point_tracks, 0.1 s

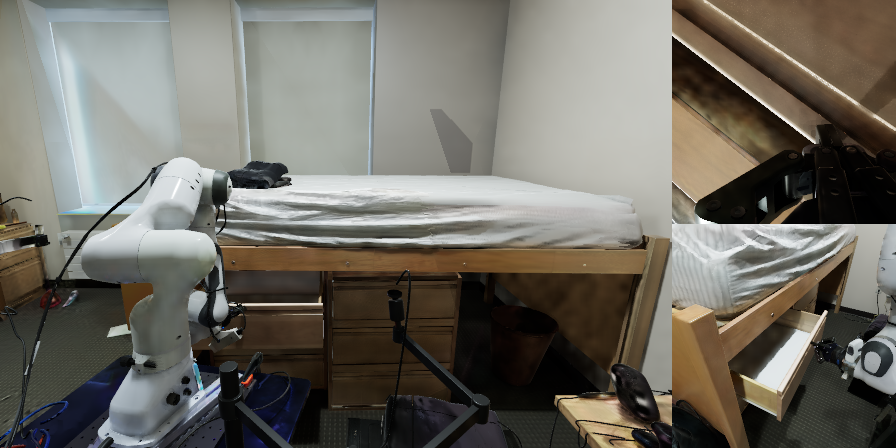R -375 345 1303, 39 -1 92, -80 50 34, 0. Camera 1357, 0 -97 -22
0: (222.3, 317.2, 1.192)
1: (245.2, 308.1, 1.299)
2: (241.7, 310.1, 1.306)

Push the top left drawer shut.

0: (226.5, 313.0, 1.245)
1: (247.2, 303.5, 1.354)
2: (243.9, 305.6, 1.360)
